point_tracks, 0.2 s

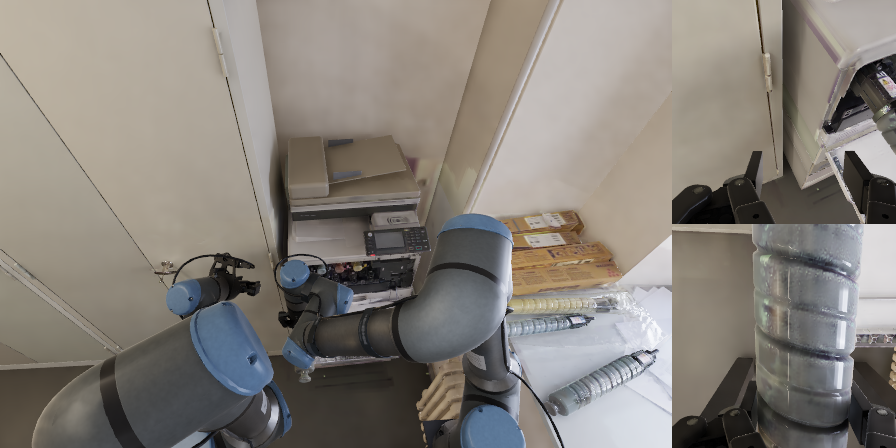R -105 338 1020, 1 69 72, 99 -8 7, 59. L -280 186 1001, 22 6 97, 95 22 -22, 57. Camera 983, 0 -69 -72
0: (300.6, 309.2, 0.934)
1: (291.7, 328.6, 1.018)
2: (315.9, 326.2, 1.023)
10: (228.1, 286.9, 0.884)
11: (259.6, 285.1, 0.992)
12: (238.2, 278.7, 1.010)

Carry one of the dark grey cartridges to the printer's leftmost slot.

0: (300.6, 304.5, 0.945)
1: (298.0, 323.5, 1.030)
2: (309.7, 322.3, 1.032)
